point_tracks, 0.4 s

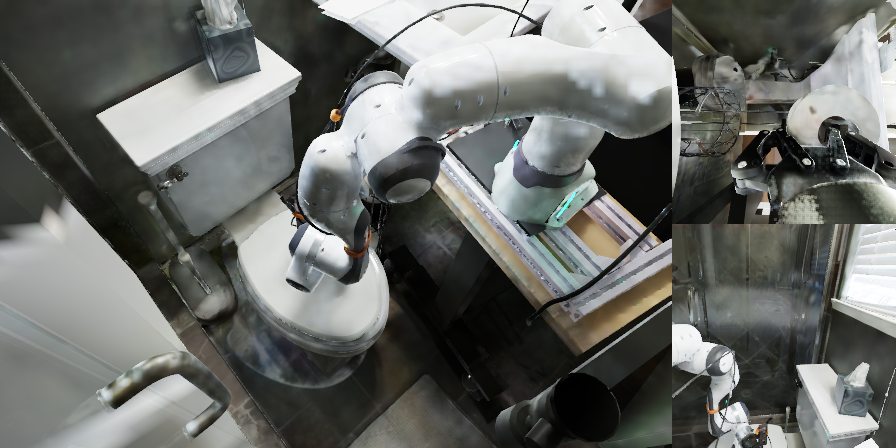R 49 -114 1205, 41 -77 49, 0 -53 -85, 58. Camera 1161, 0 -53 -85
0: (335.9, 215.8, 1.146)
1: (353.2, 191.3, 1.238)
2: (354.1, 174.2, 1.172)

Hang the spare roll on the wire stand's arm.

0: (324.4, 229.0, 1.121)
1: (342.7, 203.7, 1.214)
2: (343.5, 186.6, 1.149)
